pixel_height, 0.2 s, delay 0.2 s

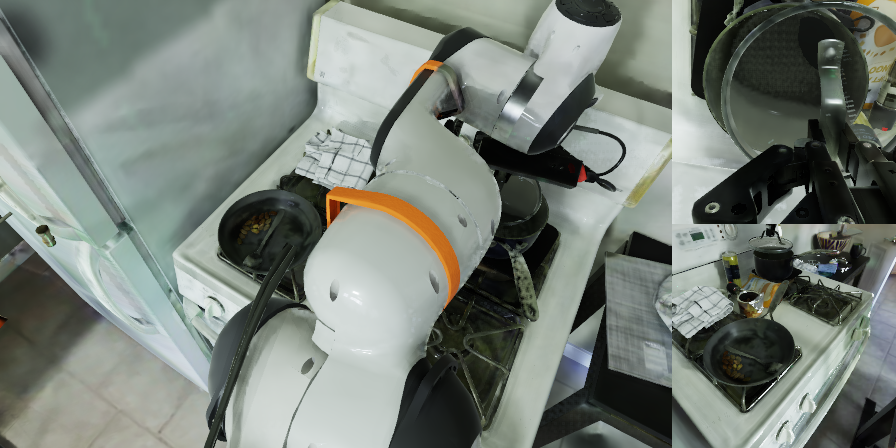R 297 576 531, 8 98 20, -93 0 37, 16. Camera 797, 0 81 59, 100 -1 0

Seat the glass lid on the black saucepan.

R501174219500500500484
